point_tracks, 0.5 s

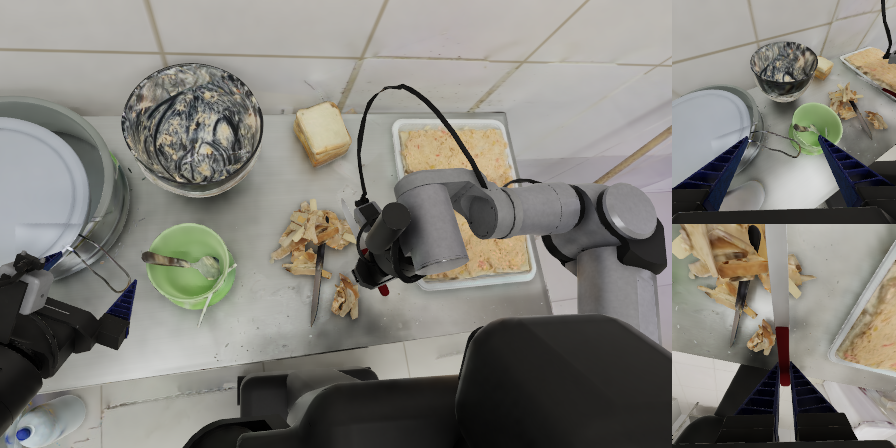R 79 101 787, -17 32 93, 89 -36 29, 16. L -327 64 569, 16 -58 80, 92 38 9, 103. Camera 860, 21 -24 -95
0: (398.1, 263.0, 0.675)
1: (369.8, 281.6, 0.781)
2: (386.3, 274.0, 0.792)
10: (29.3, 342.8, 0.474)
11: (138.8, 287.9, 0.575)
12: (50.1, 254.5, 0.564)

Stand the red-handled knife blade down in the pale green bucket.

0: (386.9, 247.8, 0.650)
1: (363.7, 274.1, 0.754)
2: (374.1, 272.0, 0.759)
